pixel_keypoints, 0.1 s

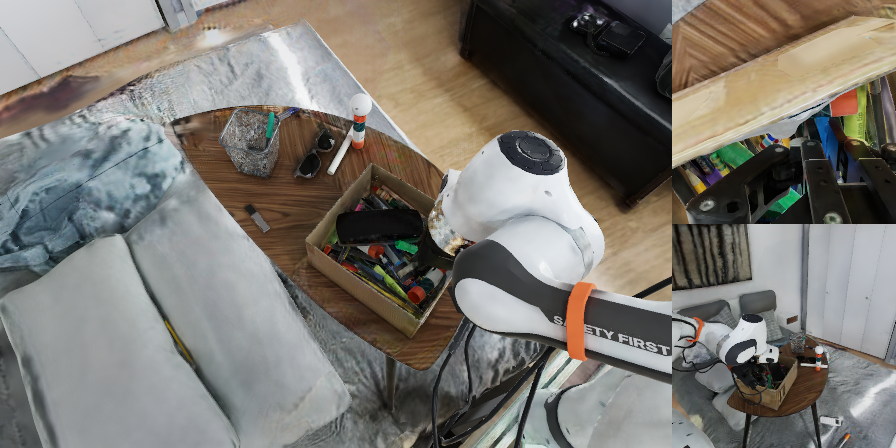R 130 90 739, -22 48 85, -82 38 -42, 13. Camera 764, 0 -45 -89

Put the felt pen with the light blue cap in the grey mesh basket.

R598497468584563454574570462
